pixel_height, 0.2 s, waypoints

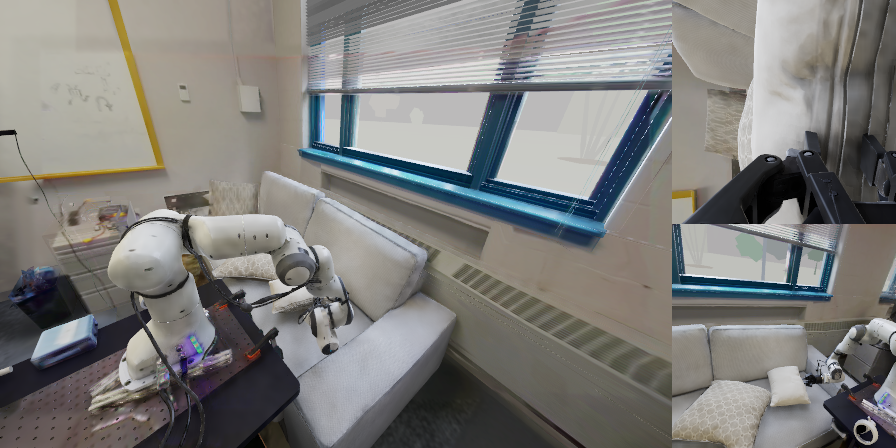R -76 904 901, -25 20 95, 4 98 -19, 31. Camera 1000, 2 44 90, 100 -4 0

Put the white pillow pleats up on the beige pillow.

R315298098499500499469
